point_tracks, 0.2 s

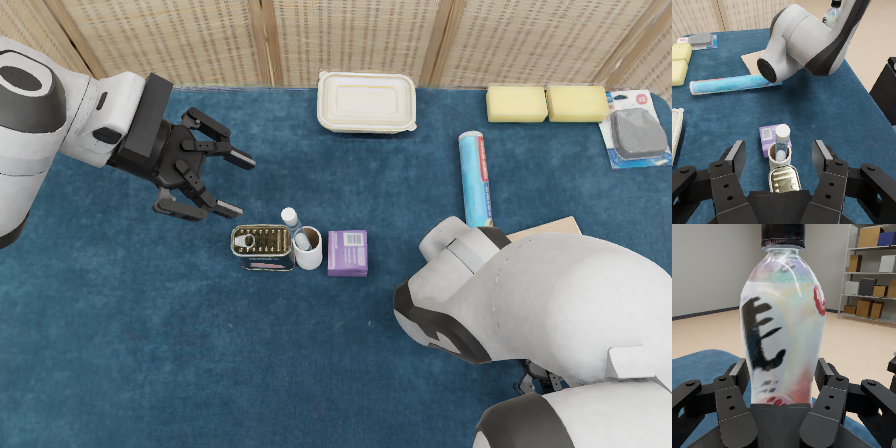R 364 258 723, 64 75 -15, -76 60 -26, 58. L -128 -49 653, 77 34 54, -17 92 -35, 60. Camera 862, 1 -36 -93
0: (531.5, 338.4, 0.742)
1: (607.2, 385.7, 0.733)
2: (572.9, 423.3, 0.713)
10: (147.2, 146.2, 0.589)
11: (229.9, 213.9, 0.640)
12: (244.4, 158.7, 0.667)

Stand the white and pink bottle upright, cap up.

0: (530.7, 339.4, 0.742)
1: (599.3, 394.6, 0.729)
2: (579.5, 416.1, 0.718)
10: (147.1, 146.4, 0.589)
11: (229.8, 214.1, 0.640)
12: (244.4, 158.6, 0.667)
